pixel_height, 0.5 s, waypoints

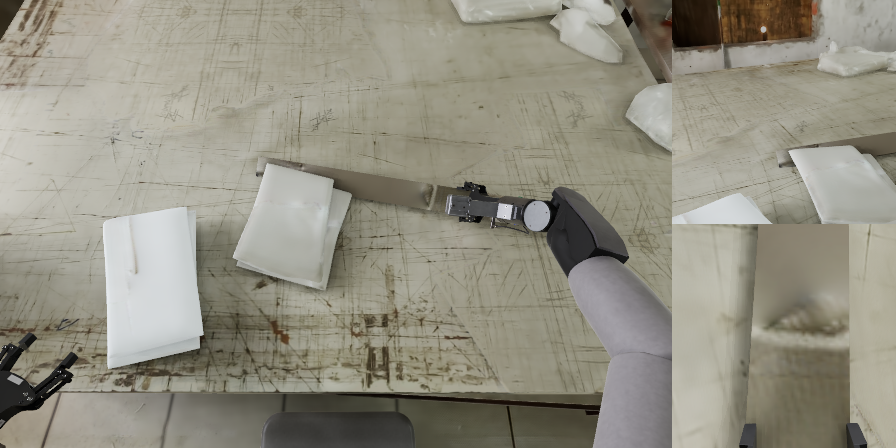R 311 833 510, -35 73 58, 13 -57 81, 55. L -424 595 105, 36 25 90, 93 0 -37, 70. Camera 884, 0 88 47, 100 0 0

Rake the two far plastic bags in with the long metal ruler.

R459207051500489501459
